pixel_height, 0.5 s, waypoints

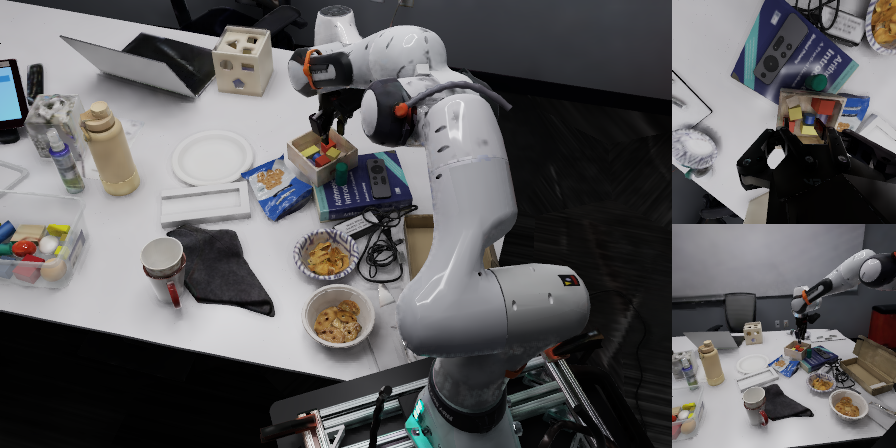R 2 1022 1180, 0 100 0, -71 0 -70, 50. Camera 1159, 1 76 66, 100 -1 0

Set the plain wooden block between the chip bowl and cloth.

R336139130500495499456
